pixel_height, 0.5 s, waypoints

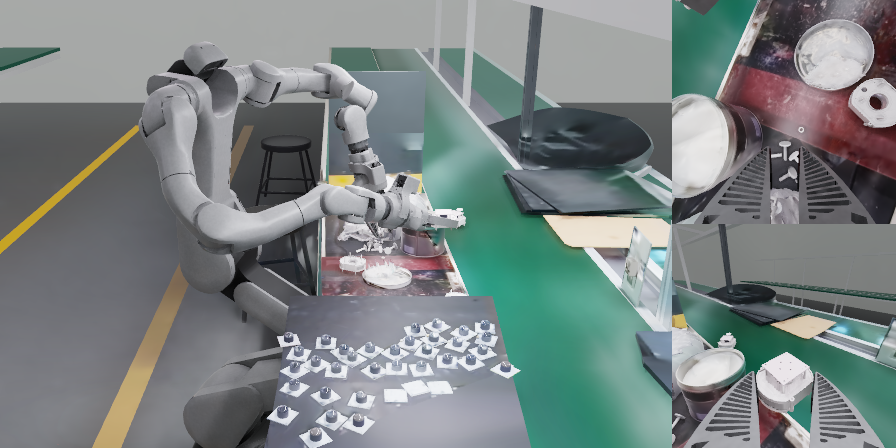R 281 663 1845, 70 35 62, 67 -4 -74, 74. L 135 746 1993, 28 95 -13, -89 21 -39, 35. Camera 818, 0 34 94, 100 0 0

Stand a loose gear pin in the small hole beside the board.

R442220155500500500474 L386241040500500500493
